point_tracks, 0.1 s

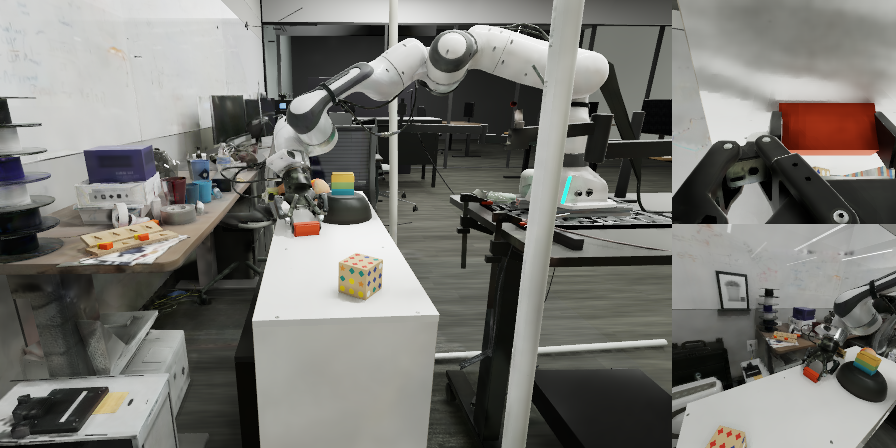R -76 12 991, 19 88 -44, 96 -8 27, 64. Camera 321, 1 -96 -30
0: (298.9, 189.0, 1.044)
1: (289.7, 230.1, 0.980)
2: (322.1, 227.4, 1.002)

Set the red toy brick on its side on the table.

0: (298.8, 189.0, 1.044)
1: (296.3, 229.5, 0.984)
2: (315.7, 227.9, 0.998)
